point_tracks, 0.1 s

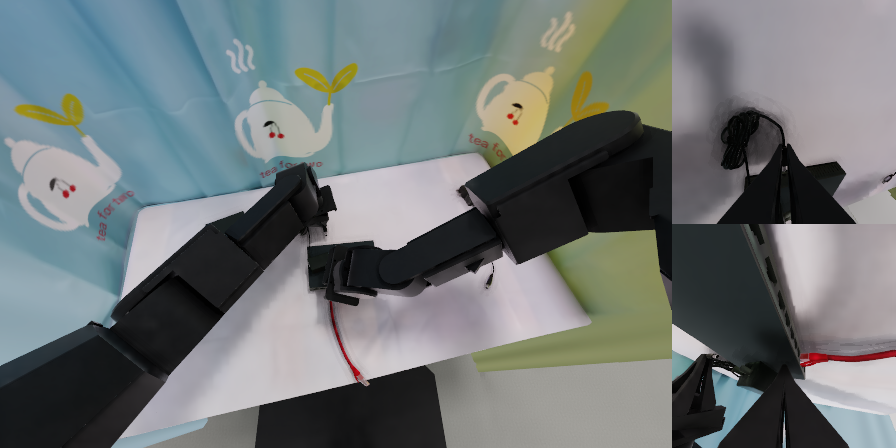R -13 116 578, -37 24 90, -19 93 -32, 0. L -32 -4 663, 26 46 85, 94 -32 -11, 5. Base. Camera 594, -2 -51 -86
0: (354.3, 273.8, 0.471)
1: (331.0, 273.3, 0.582)
2: (329.2, 282.5, 0.575)
10: (305.6, 195.9, 0.560)
11: (327.7, 220.9, 0.661)
12: (318.0, 224.2, 0.664)
base: (0.000, 0.000, 0.000)

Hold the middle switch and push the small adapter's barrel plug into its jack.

0: (356.7, 275.4, 0.479)
1: (334.8, 275.0, 0.591)
2: (333.0, 284.1, 0.585)
10: (301.7, 195.7, 0.563)
11: (324.7, 222.2, 0.660)
12: (317.1, 224.3, 0.664)
